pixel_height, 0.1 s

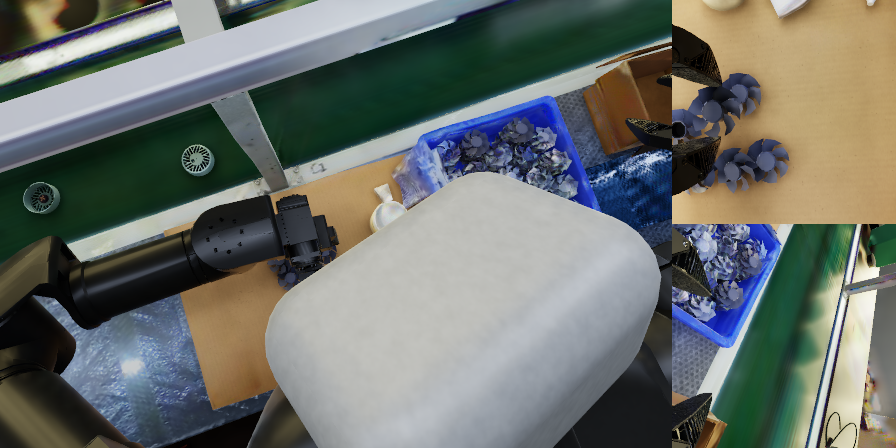R 511 649 314, -62 59 52, 65 2 76, 92. L -49 800 79, 1 100 0, -97 1 -25, 50. Camera 847, 0 99 15, 100 0 0

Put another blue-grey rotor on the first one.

L323251034500502500496
